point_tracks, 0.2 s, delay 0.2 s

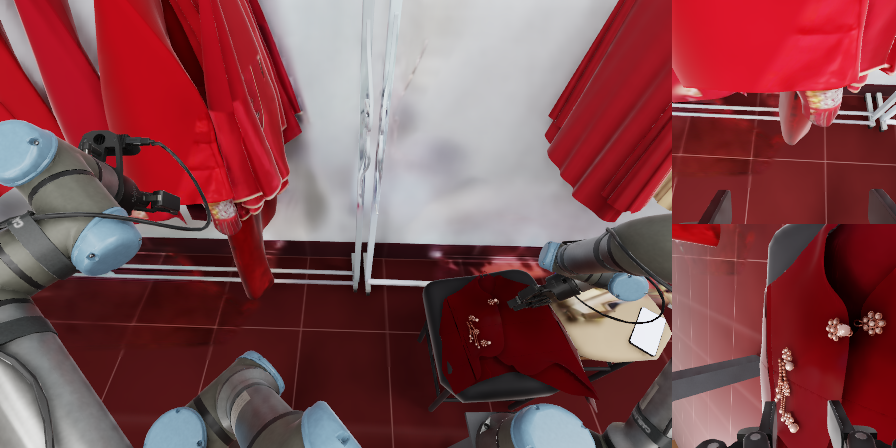R 547 249 1057, -72 51 48, 68 38 63, 37. L -367 -27 693, 0 16 99, 100 -2 0, 88. Camera 1106, -2 -62 -78
0: (554.3, 289.0, 1.000)
1: (511.0, 303.1, 1.039)
2: (517.7, 307.4, 1.075)
10: (115.9, 196.2, 0.575)
11: (180.2, 210.0, 0.693)
12: (126.6, 211.0, 0.693)

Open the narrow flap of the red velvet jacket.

0: (543.8, 297.0, 1.031)
1: (501.9, 310.0, 1.071)
2: (508.8, 314.2, 1.106)
